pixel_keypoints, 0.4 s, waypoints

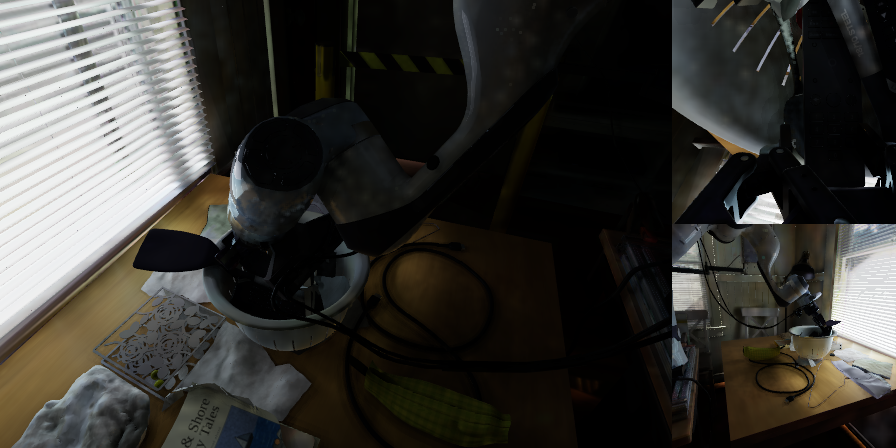R -143 34 664, -28 28 92, -62 67 -40, 52. Camera 608, 1 -77 -63

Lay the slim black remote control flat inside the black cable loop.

R416504512422512508394553511
